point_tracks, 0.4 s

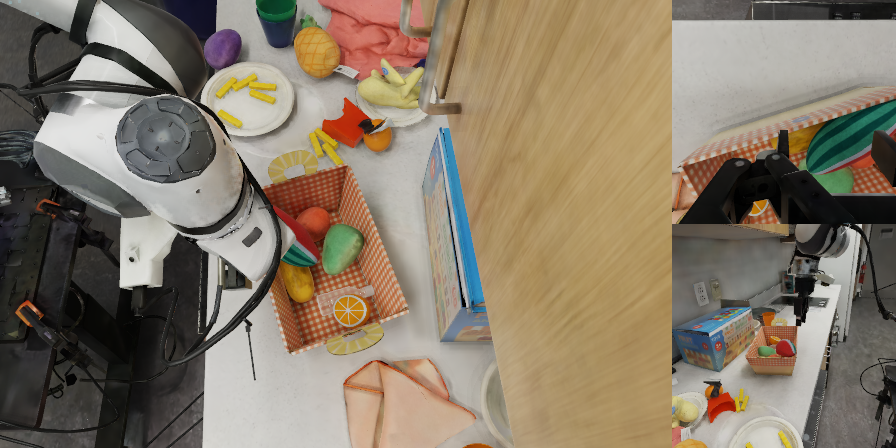R -120 33 744, 2 29 96, -7 -96 29, 63. Camera 848, 0 -46 -89
0: (227.5, 223.0, 0.629)
1: (246.4, 279.5, 0.732)
2: (245.1, 219.2, 0.756)

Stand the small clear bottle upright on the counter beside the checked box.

0: (317.4, 234.6, 0.643)
1: (324.7, 281.9, 0.751)
2: (313.7, 227.3, 0.769)
